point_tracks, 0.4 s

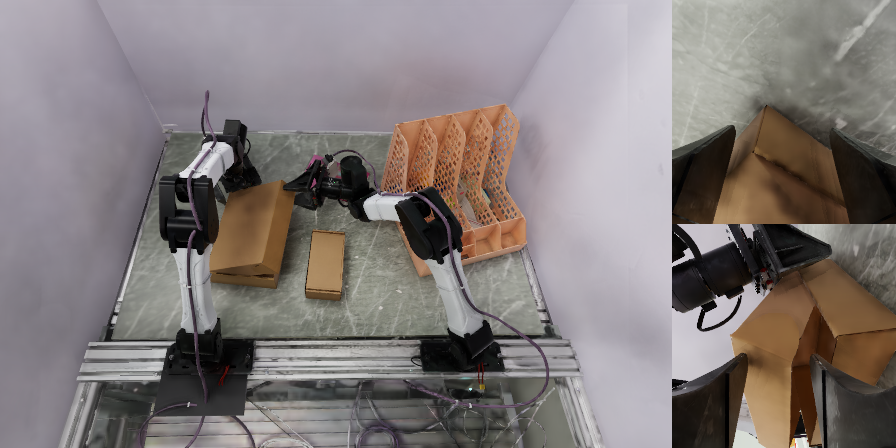R -127 -89 1026, -96 -16 24, 12 53 84, 56. L -296 -89 1099, -26 25 93, 84 -43 34, 85. Camera 943, 4 -52 -85
0: (331.7, 198.4, 0.997)
1: (287.6, 183.9, 0.994)
2: (293.7, 200.2, 1.057)
10: (237.8, 179.8, 0.987)
11: (253.5, 187.5, 1.117)
12: (221.0, 201.4, 1.081)

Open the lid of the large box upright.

0: (329.6, 207.2, 1.026)
1: (287.2, 191.0, 1.016)
2: (291.1, 207.1, 1.079)
10: (239.6, 177.0, 0.988)
11: (255.2, 183.9, 1.118)
12: (223.4, 198.0, 1.084)
